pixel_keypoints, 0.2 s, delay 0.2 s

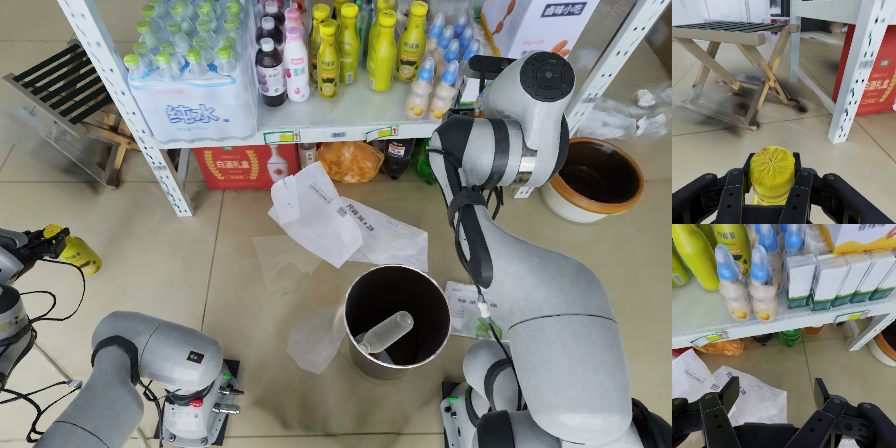R 289 -202 858, 6 -5 100, 99 12 -6, 80. L -728 19 1050, 17 -50 85, 98 18 -9, 42. Camera 1138, 2 -52 -85

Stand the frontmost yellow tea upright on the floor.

R652341500613355500657363500 L194556526235519525227516521
